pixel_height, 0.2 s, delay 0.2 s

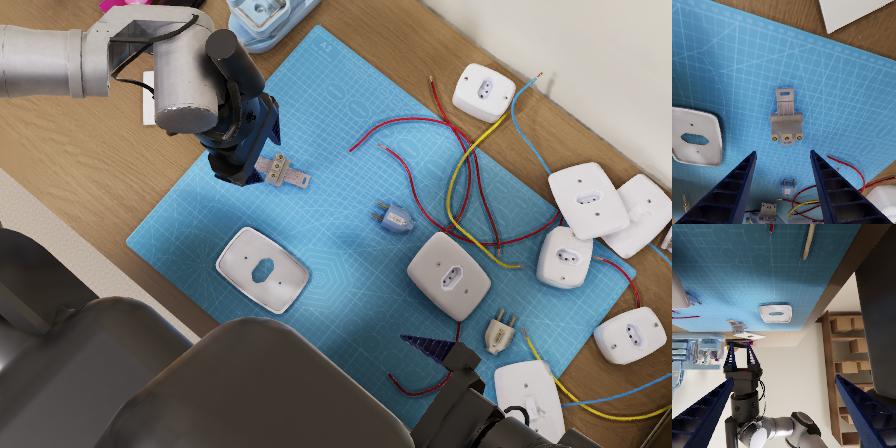R 57 961 -16, -65 59 48, -59 0 -80, 102. L -97 1050 279, 18 98 -8, 39 0 92, 55. Camera 1127, 0 98 18, 100 0 0

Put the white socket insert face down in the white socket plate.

R383376165500500500501 L271160068499498499499
